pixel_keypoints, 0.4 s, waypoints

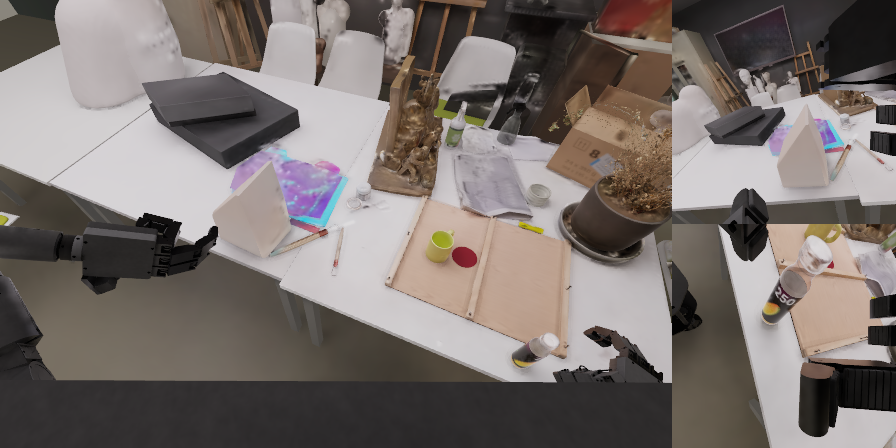R 582 336 757, -32 19 93, -89 26 -36, 124, tips -61 -28 152, -103 -170 146, -78 -189 142, -6 -90 64. L -371 21 674, -29 -37 88, 95 -21 22, 129, tips -61 47 147, -95 192 126, -74 219 119, -11 105 32. Base. Camera 1006, -1 -61 -79

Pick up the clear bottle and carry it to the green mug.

R802737511759692511721736507t500500500m500500500 L312555500364503501285527499t500500500r500500500 B500500500
